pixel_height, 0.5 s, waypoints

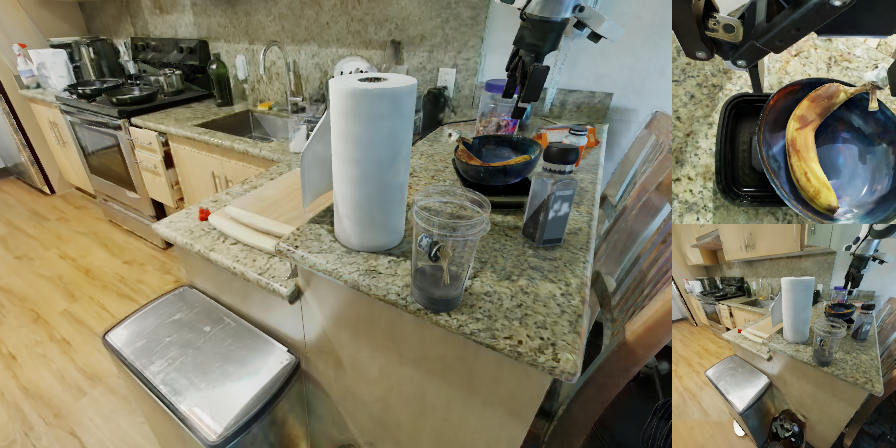R 345 182 722, -3 98 22, 16 -21 97, 88. Camera 378, -1 52 85, 100 2 0

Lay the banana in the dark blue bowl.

R515110196499501497500
